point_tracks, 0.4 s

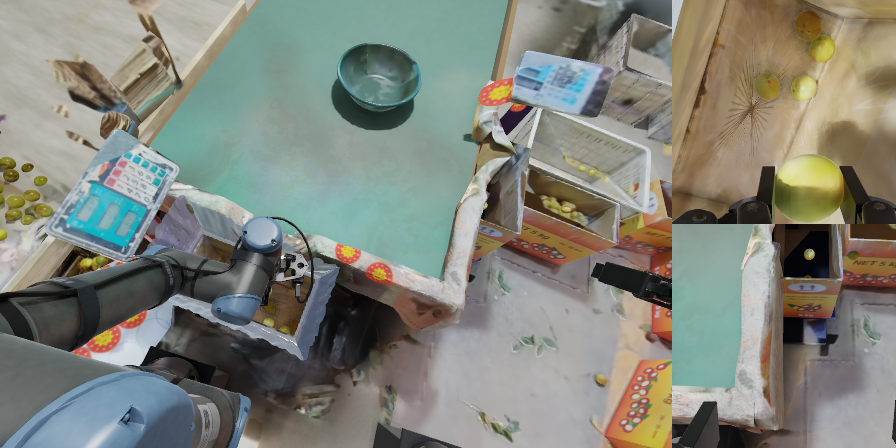R 412 80 459, 5 -9 99, 94 33 -2, 87. L -190 177 863, -17 52 84, 4 85 -52, 34. Camera 1240, 9 -39 -91
0: (722.1, 310.6, 0.340)
1: (589.9, 268.1, 0.460)
2: (662.6, 293.2, 0.458)
10: (263.7, 272.7, 0.762)
11: (263.9, 300.2, 0.849)
12: (265.4, 280.6, 0.877)

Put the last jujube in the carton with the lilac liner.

0: (722.2, 310.6, 0.340)
1: (589.8, 268.1, 0.460)
2: (662.7, 293.2, 0.458)
10: (264.5, 279.4, 0.789)
11: (264.3, 300.4, 0.882)
12: (264.8, 293.3, 0.893)
